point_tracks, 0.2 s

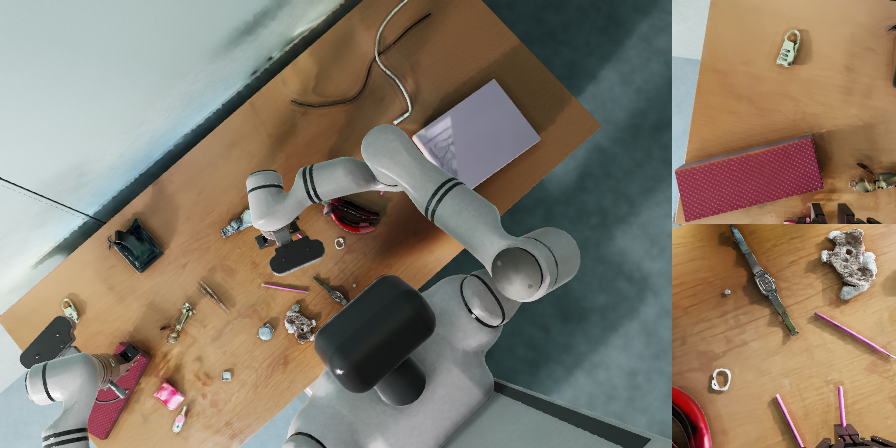R -114 34 1390, -2 24 97, -91 40 -11, 3. L -386 260 1268, 0 14 99, 67 -73 10, 18. Camera 1419, 0 -14 -99
0: (275.4, 226.7, 1.274)
1: (284.7, 238.5, 1.392)
2: (274.4, 243.0, 1.389)
10: (105.9, 369.7, 1.150)
11: (134.5, 357.2, 1.270)
12: (120.0, 372.7, 1.266)

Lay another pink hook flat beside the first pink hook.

0: (278.0, 226.2, 1.284)
1: (287.4, 237.4, 1.402)
2: (280.2, 244.0, 1.399)
10: (105.8, 369.8, 1.150)
11: (134.7, 357.0, 1.270)
12: (119.8, 373.0, 1.266)
